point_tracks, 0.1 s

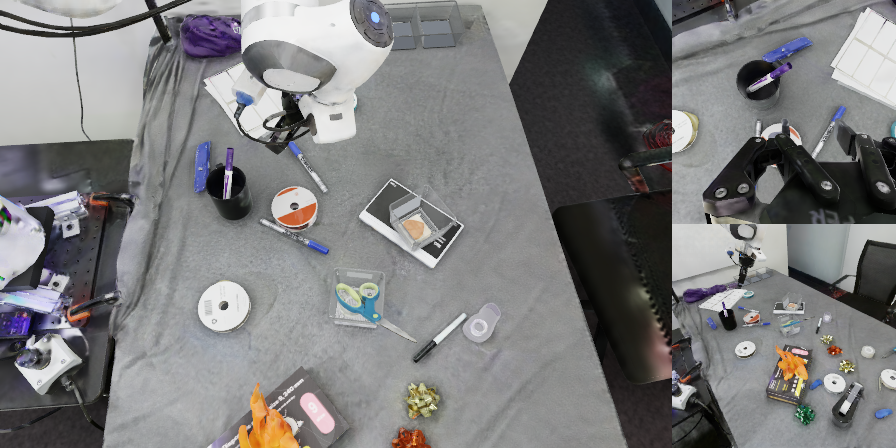R -103 -164 834, -43 21 88, 40 -82 40, 54. Camera 894, 0 -45 -89
0: (303.7, 104.6, 0.728)
1: (270.0, 149.2, 0.819)
2: (288.4, 118.9, 0.848)

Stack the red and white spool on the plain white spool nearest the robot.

0: (315.2, 125.8, 0.758)
1: (276.5, 162.4, 0.845)
2: (294.7, 133.0, 0.875)
